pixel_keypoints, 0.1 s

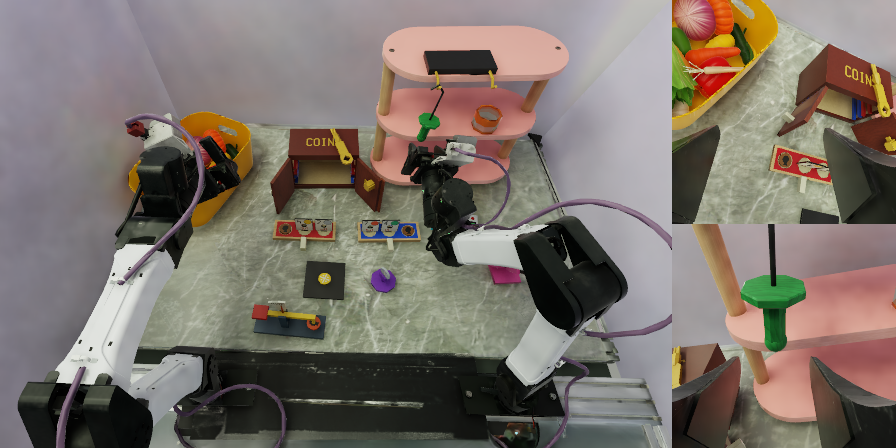R 198 -169 847, 1 -93 36, 99 7 15, 57. L -247 -103 763, -3 -61 80, 92 -33 -21, 85. Camera 846, 1 -55 -83

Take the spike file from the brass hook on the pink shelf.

R594458495571381491607386493 L362474500
